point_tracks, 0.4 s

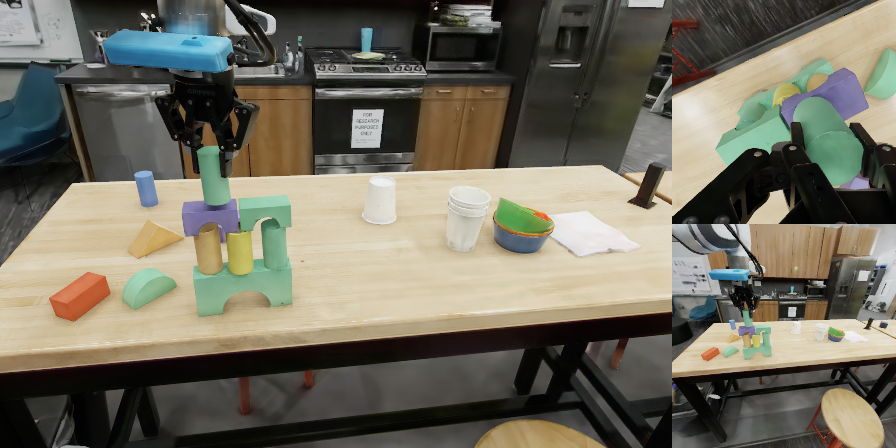R -169 -80 604, -4 88 48, -96 -16 22, 37. Camera 487, 3 -87 -50
0: (203.7, 75.1, 0.546)
1: (231.6, 168.8, 0.598)
2: (194.3, 163.2, 0.610)

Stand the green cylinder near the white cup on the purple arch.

0: (203.3, 82.3, 0.550)
1: (217.8, 172.3, 0.607)
2: (204.7, 170.0, 0.611)
